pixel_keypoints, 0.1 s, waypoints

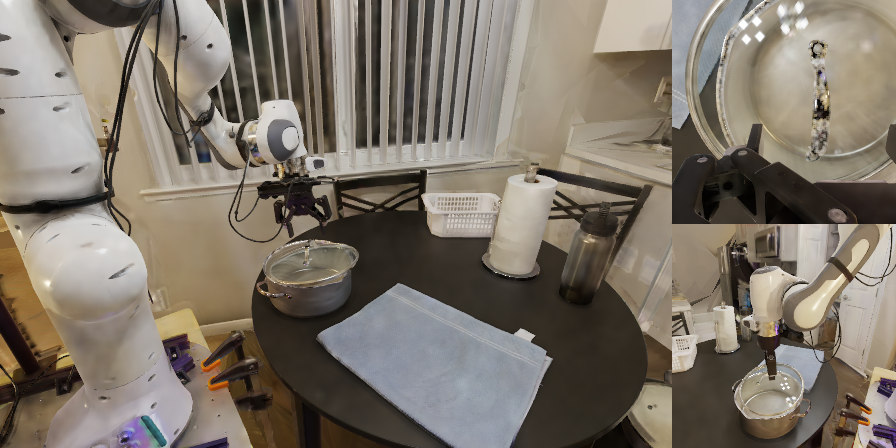R -76 32 905, 18 91 36, -96 8 27, 88. Camera 610, -3 -90 -43

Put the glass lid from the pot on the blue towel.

R465468510485529516463531503
